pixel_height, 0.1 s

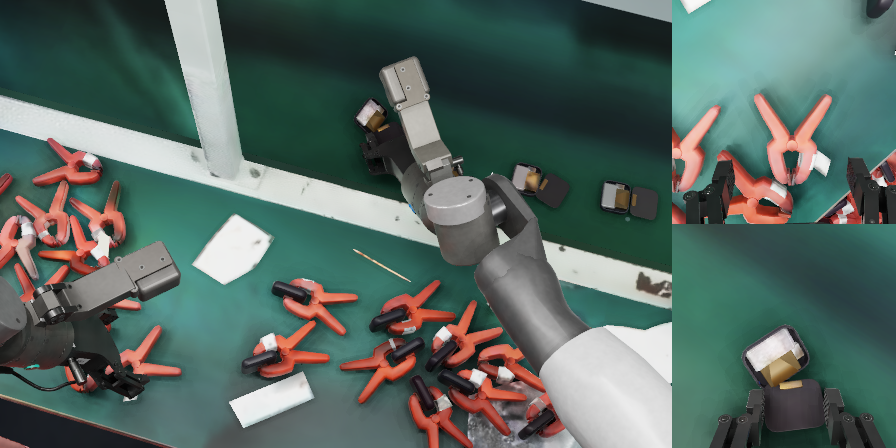R 66 1026 523, -22 66 72, 93 -7 35, 39. L -226 972 241, 27 95 16, 49 0 -87, 72. Camera 1049, 0 93 37, 100 0 0

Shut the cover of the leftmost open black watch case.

R383138030490508493493 L126353073499501501500
